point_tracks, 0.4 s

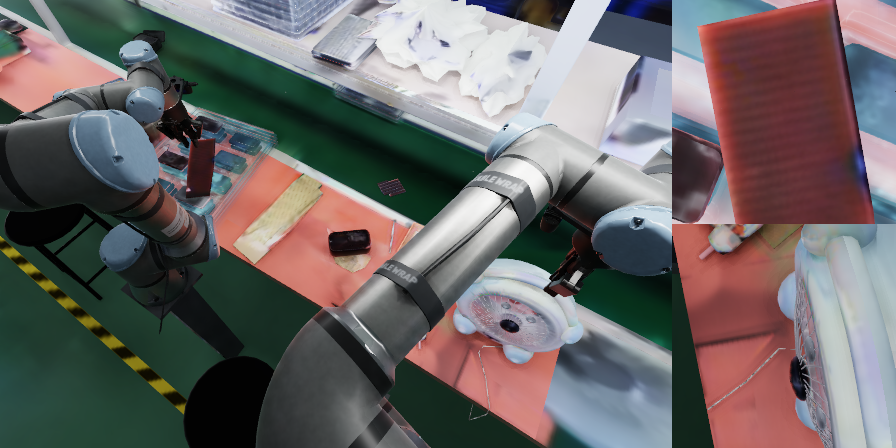R 393 108 632, -6 60 80, 66 -58 48, 28. L -451 -251 1096, 5 48 87, 100 0 -6, 28. Camera 944, -1 -55 -84
0: (598.4, 247.4, 0.537)
1: (550.0, 292.9, 0.621)
2: (559.8, 275.3, 0.644)
10: (173.6, 114.3, 0.991)
11: (198.7, 143.2, 1.095)
12: (183.7, 143.5, 1.098)

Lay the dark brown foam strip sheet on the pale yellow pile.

0: (598.4, 247.4, 0.537)
1: (549.9, 292.9, 0.621)
2: (559.8, 275.2, 0.644)
10: (170.0, 130.8, 1.031)
11: (192.6, 158.8, 1.133)
12: (177.3, 160.5, 1.129)
